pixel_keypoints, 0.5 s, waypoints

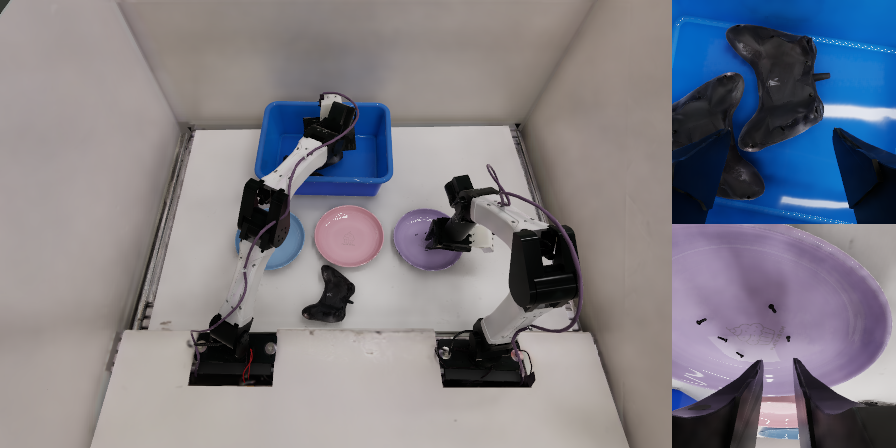R 267 53 1028, -6 45 89, -11 88 -46, 23. L -23 -245 1108, -12 -40 91, 99 -11 8, 87. Camera 967, -1 -49 -87

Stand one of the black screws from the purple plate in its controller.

R608507521594529515595545518 L485421351518403339485394372
